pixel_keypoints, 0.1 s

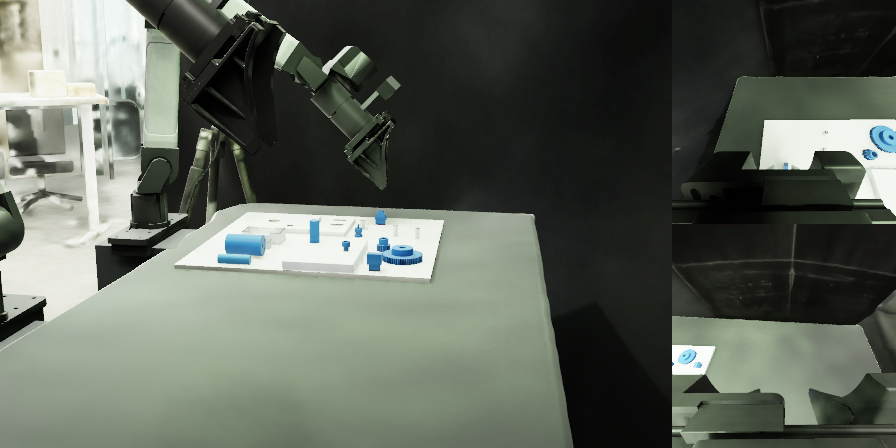R -80 -86 810, 74 67 3, -15 21 -97, 73. L 81 -78 1441, 71 70 6, -17 26 -95, 25. Camera 333, 0 -97 -22

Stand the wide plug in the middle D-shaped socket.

R335256500 L493388505535465507538459503
